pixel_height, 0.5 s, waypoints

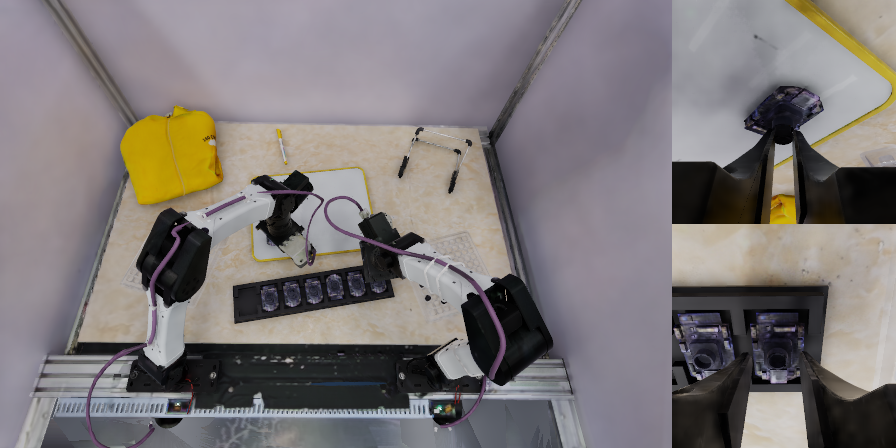R 122 894 322, -7 94 33, 99 2 17, 36. L -151 893 440, -4 100 4, -71 0 -70, 13. Camera 931, 2 89 46, 100 -2 0

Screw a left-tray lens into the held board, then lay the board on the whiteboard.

R378277029498500498499 L273232039499500500487
